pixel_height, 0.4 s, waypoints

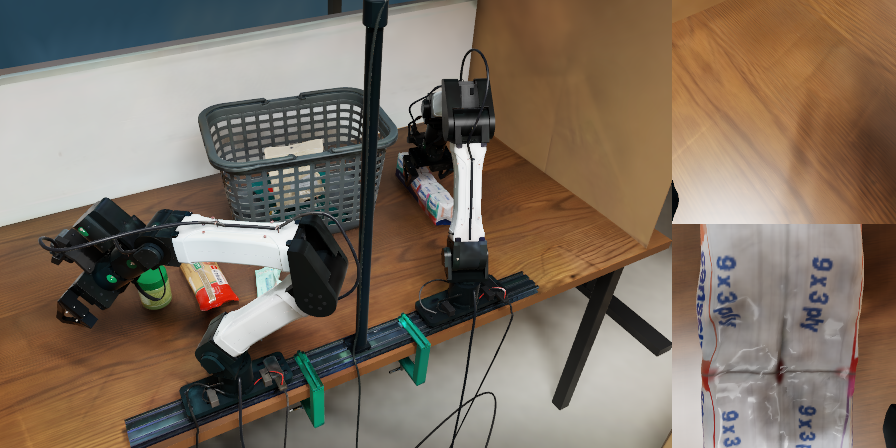R 239 880 1330, -7 97 23, 95 0 31, 95. L -441 732 741, -74 65 18, 23 0 97, 109. Camera 949, 0 61 79, 100 0 0

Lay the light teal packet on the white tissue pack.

R429166112502501501501 L081294217500500500501
